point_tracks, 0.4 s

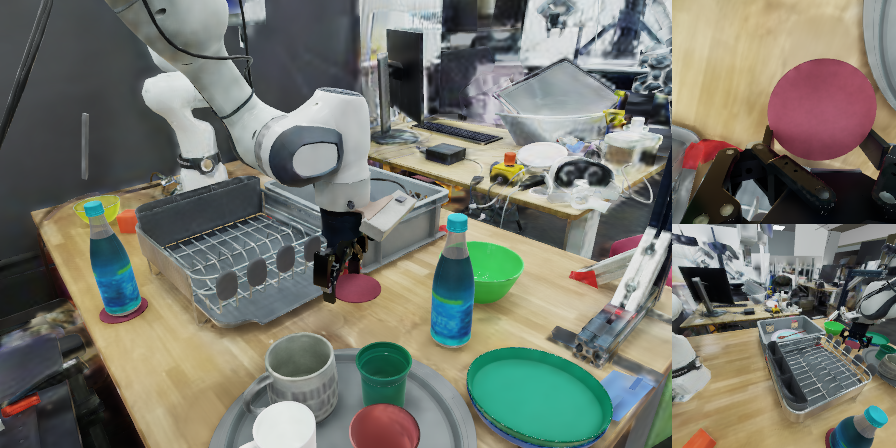R 12 116 799, 1 90 43, -50 38 -78, 85. Camera 515, -6 -90 -42
0: (342.4, 228.5, 0.748)
1: (356.5, 275.2, 0.840)
2: (327.7, 304.1, 0.759)

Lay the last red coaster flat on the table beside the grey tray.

0: (350.0, 248.7, 0.778)
1: (362.2, 292.8, 0.865)
2: (339.0, 318.3, 0.798)
